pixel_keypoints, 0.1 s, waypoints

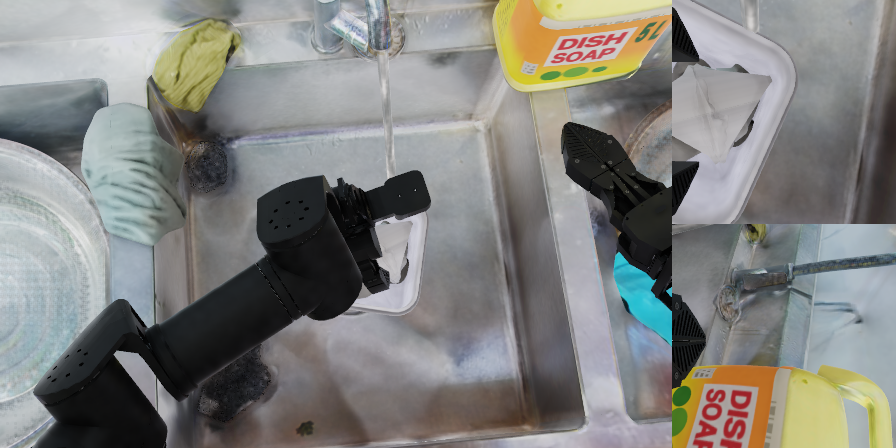R 267 -97 898, -49 -71 51, 86 -49 14, 0. L 52 36 1142, 22 17 96, 28 93 -23, 77. Camera 1229, 0 -28 -96

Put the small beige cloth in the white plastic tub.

R806483501727377501741366501 L519515499545586498525486499
